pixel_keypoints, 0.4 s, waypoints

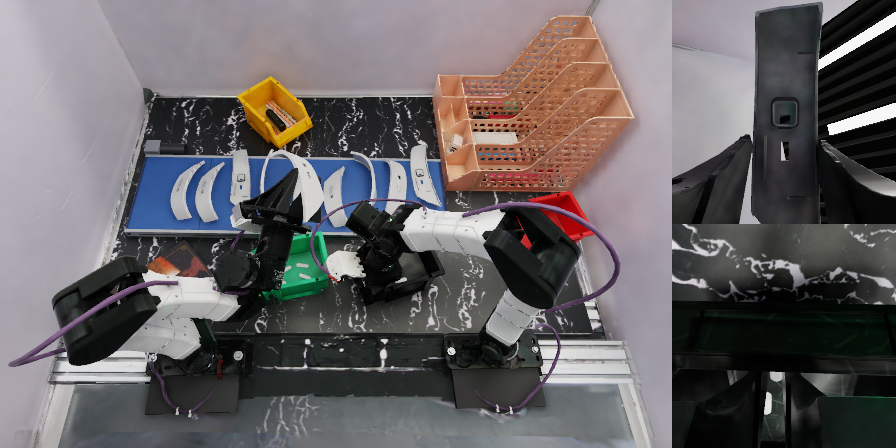R 100 129 990, -25 58 78, -33 -81 49, 9. L -59 -75 746, 21 -97 11, -66 -22 -72, 47. Camera 946, 1 -49 -87

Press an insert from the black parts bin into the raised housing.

R567520436548574443544561439 L451537499462433521470439479
